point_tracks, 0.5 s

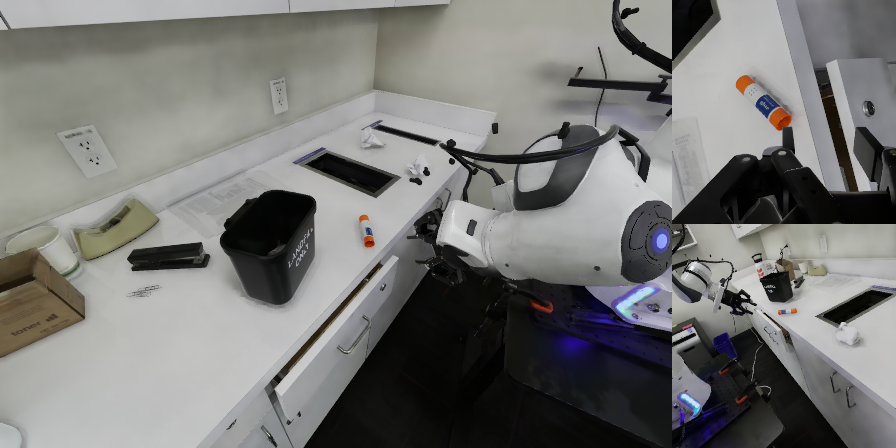R 168 49 553, -29 10 95, 34 94 1, 48. Camera 487, 0 -76 -65
0: (460.5, 246.9, 0.439)
1: (412.0, 232.3, 0.553)
2: (423.3, 263.4, 0.554)

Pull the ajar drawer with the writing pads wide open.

0: (445.6, 289.9, 0.450)
1: (397.7, 270.6, 0.559)
2: (407.7, 292.7, 0.564)
